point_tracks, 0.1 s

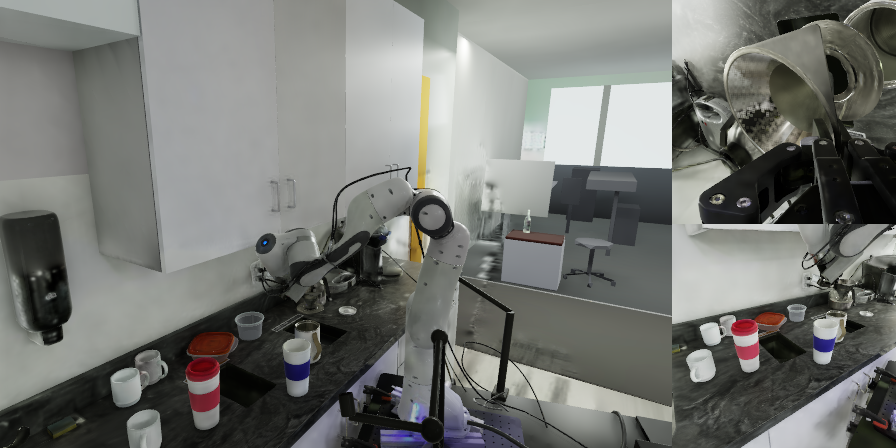R -126 248 1428, 23 56 79, -62 72 -33, 8. Camera 817, 0 -98 -22
0: (289.8, 278.2, 1.333)
1: (303.2, 290.4, 1.433)
2: (298.1, 296.5, 1.424)

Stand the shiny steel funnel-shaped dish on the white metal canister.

0: (283.9, 289.2, 1.323)
1: (298.1, 301.0, 1.422)
2: (294.3, 305.5, 1.416)
